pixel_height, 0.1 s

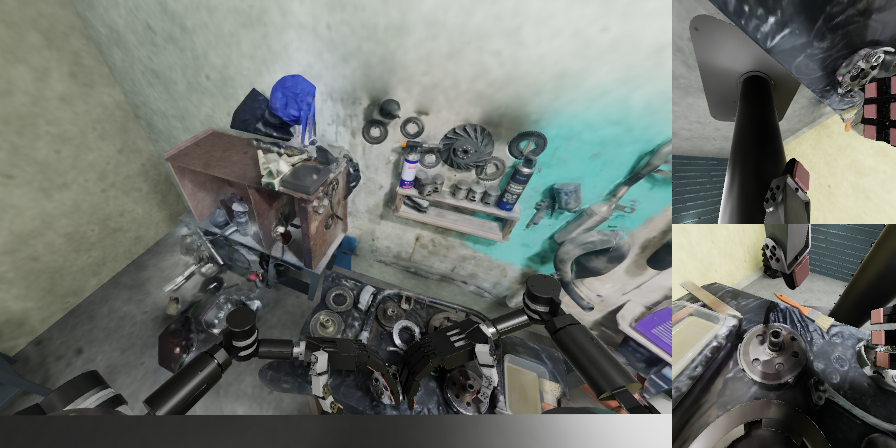R 326 828 189, -36 1 -93, -52 83 21, 114, tips -36 85 166, 55 207 224, 55 235 200, 57 252 166. L 31 810 163, 54 -25 -80, -63 -76 -19, 114, tips -31 -93 162, 46 -215 210, 42 -241 185, 39 -258 152. Base. Camera 929, 0 71 71, 100 0 0

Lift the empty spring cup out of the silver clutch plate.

R460396099499502501499t500500500i500500500r500500500 L349406113500498500499t500500500i500500500m500500500r500500500 B500500500
